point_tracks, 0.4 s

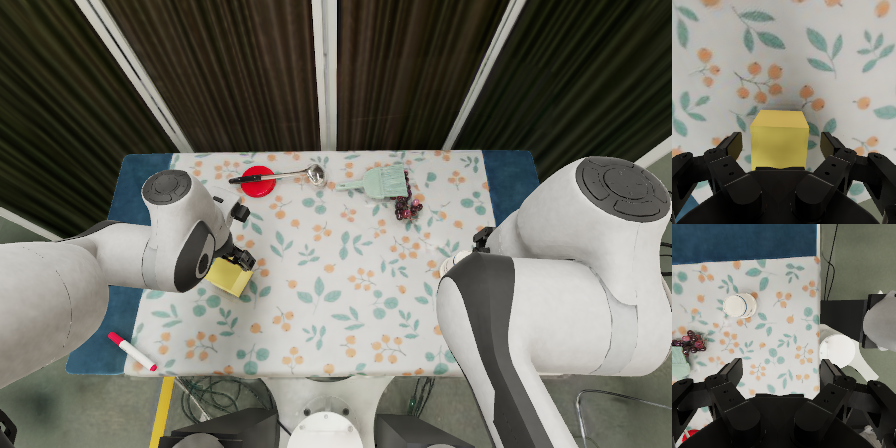R 224 105 586, 0 41 91, -6 91 -41, 85. L -242 79 828, 1 41 91, 91 37 -17, 85. Camera 882, -1 -39 -92
0: (508.2, 266.4, 0.477)
1: (472.9, 258.2, 0.608)
2: (479.0, 322.5, 0.565)
10: (212.5, 239.4, 0.718)
11: (249.3, 268.0, 0.819)
12: (209.5, 250.3, 0.837)

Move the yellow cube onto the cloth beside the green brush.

10: (201.9, 251.2, 0.702)
11: (241.2, 277.9, 0.804)
12: (200.7, 259.4, 0.821)
